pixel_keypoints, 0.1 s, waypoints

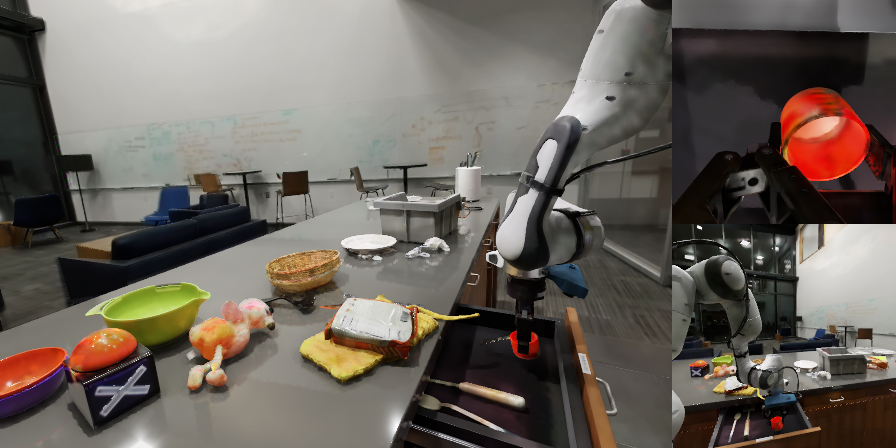R 418 265 749, 8 97 21, -48 22 -85, 56. Camera 377, -6 -98 -21

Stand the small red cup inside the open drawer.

R683610521680677499680689544
